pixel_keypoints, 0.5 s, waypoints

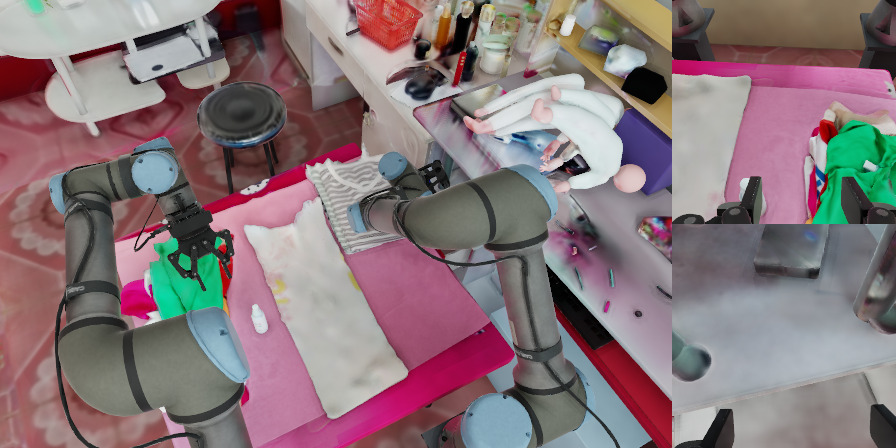R 312 -55 1591, 57 31 76, 25 82 -52, 88. L -262 124 1150, 36 90 22, -86 42 -29, 55. Camera 1469, 0 -58 -81

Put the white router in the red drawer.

R619435555648436525652476521 L358511500366595501396574499
